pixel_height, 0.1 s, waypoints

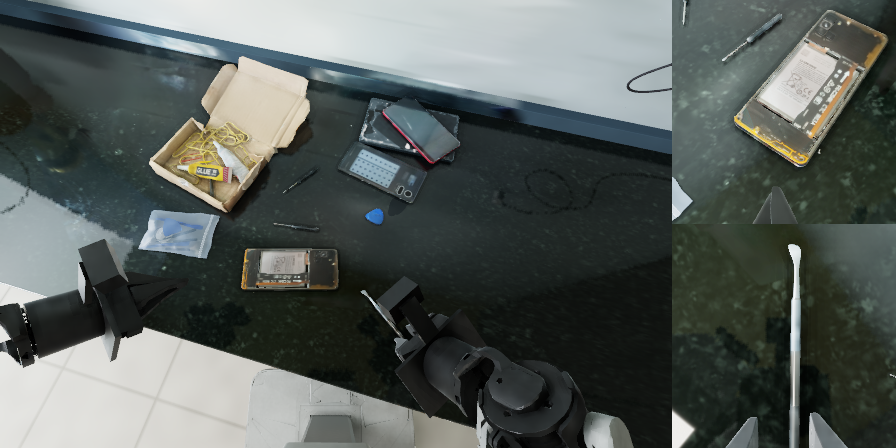R 99 459 16, -27 91 32, 77 0 64, 21. L -208 415 82, 65 61 44, 57 -1 -82, 0. Camera 524, 0 93 38, 100 0 0

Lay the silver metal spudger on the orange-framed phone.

R406336062500501501501 L179285108500500500500
